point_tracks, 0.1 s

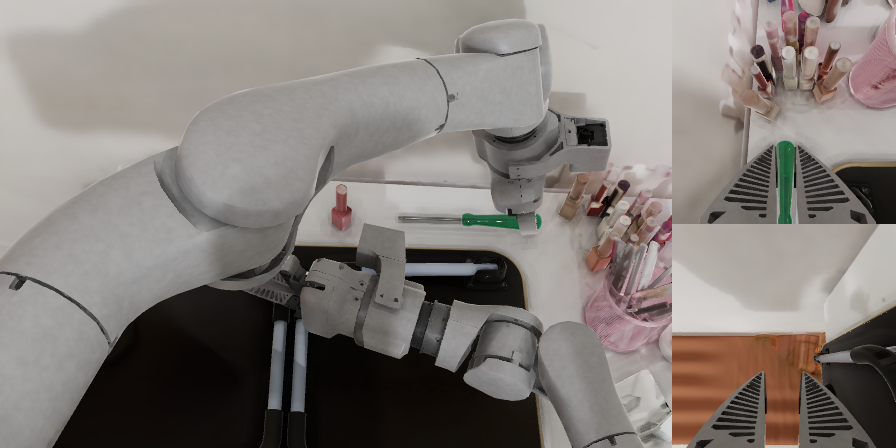R -137 39 835, -95 -28 16, 0 51 86, 44. L 253 -8 970, 29 41 87, -5 91 -42, 23. Camera 856, 0 -50 -86
0: (315.0, 289.5, 0.815)
1: (211.2, 244.3, 0.807)
2: (219.2, 270.9, 0.863)
10: (522.6, 175.0, 0.866)
11: (529.7, 232.7, 0.961)
12: (527.7, 203.3, 0.979)

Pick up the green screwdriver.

0: (315.0, 289.5, 0.815)
1: (211.2, 244.2, 0.807)
2: (219.1, 270.8, 0.862)
10: (522.7, 174.8, 0.866)
11: (529.0, 224.7, 0.966)
12: (528.1, 211.0, 0.974)
